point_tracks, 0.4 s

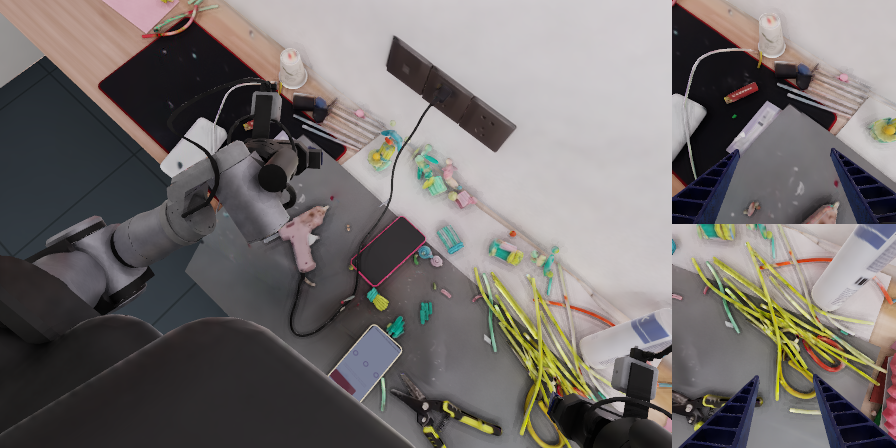R 366 275 655, 14 -4 99, 93 35 -12, 56. L -98 -145 803, 8 -41 91, 100 6 -6, 94. Camera 847, 0 -31 -95
0: (613.3, 446.0, 0.536)
1: (549.3, 393.0, 0.659)
2: (598.6, 412.5, 0.651)
10: (270.0, 165.0, 0.694)
11: (314.0, 148.5, 0.800)
12: (254.1, 145.5, 0.807)

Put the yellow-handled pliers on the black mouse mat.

0: (613.3, 446.0, 0.536)
1: (549.3, 393.0, 0.659)
2: (598.7, 412.5, 0.651)
10: (269.6, 174.1, 0.665)
11: (320.6, 158.9, 0.767)
12: (259.3, 149.7, 0.779)
